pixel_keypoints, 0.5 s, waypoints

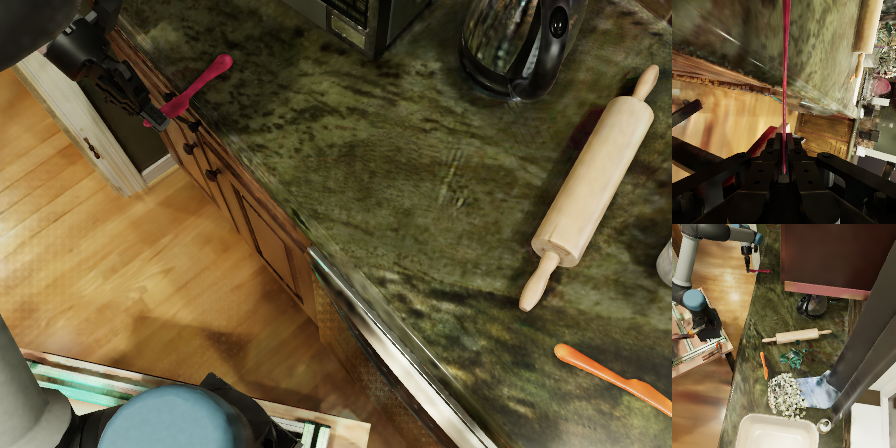R -255 -149 874, 71 66 26, 44 -13 -89, 3. Camera 798, 0 -35 -94

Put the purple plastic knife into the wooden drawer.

R167316384251407414258395426
